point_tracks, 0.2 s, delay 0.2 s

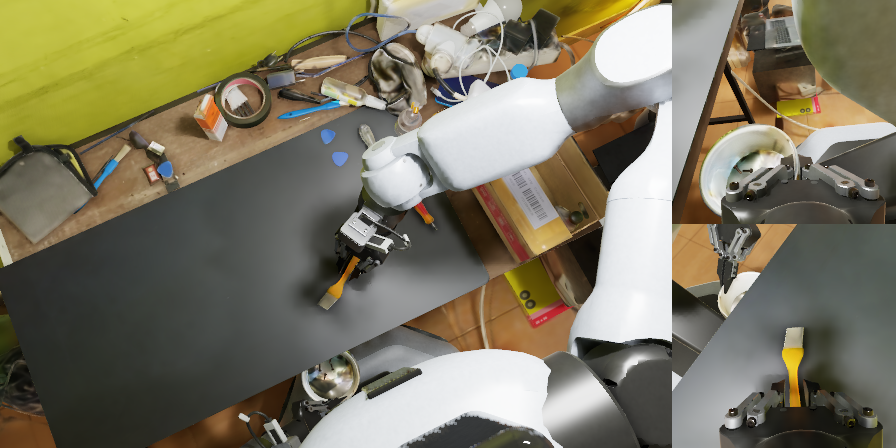R 18 89 1111, -24 54 80, -83 -55 12, 21. L 15 325 1149, 60 -22 77, 42 90 -7, 5. Camera 1123, 0 -22 -98
0: (364.8, 238.7, 1.014)
1: (355.7, 280.2, 1.108)
2: (336.7, 267.4, 1.113)
10: (302.6, 430.4, 1.057)
11: (347.1, 405.9, 1.148)
12: (341.4, 393.5, 1.150)

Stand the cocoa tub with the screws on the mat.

0: (364.9, 238.9, 1.017)
1: (358.7, 282.3, 1.110)
2: (333.8, 265.5, 1.116)
10: (302.6, 430.5, 1.057)
11: (346.7, 404.8, 1.148)
12: (342.0, 394.6, 1.150)
